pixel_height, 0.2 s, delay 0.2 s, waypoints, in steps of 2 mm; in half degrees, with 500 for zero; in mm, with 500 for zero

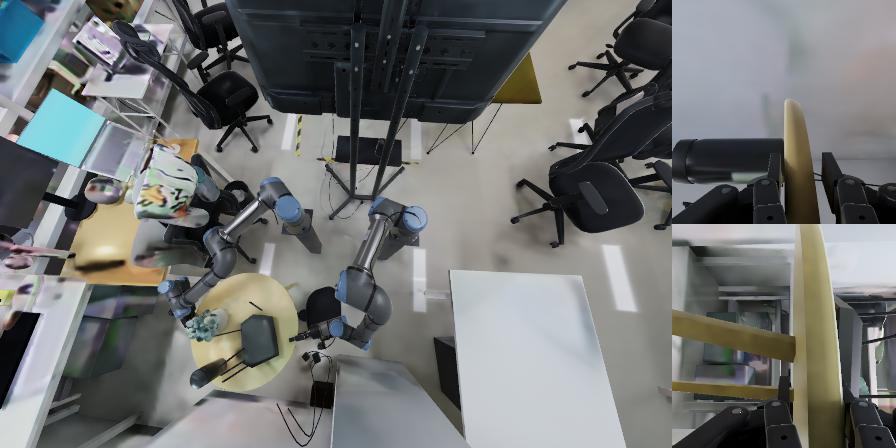R -308 1354 -258, -96 0 -29, 0 -100 -1, 31. L -876 1352 -223, 42 0 -91, 0 100 0, 30. Camera 2058, -4 96 29, 100 5 0

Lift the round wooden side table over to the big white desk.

R292339352500500500499 L194331353500500500501
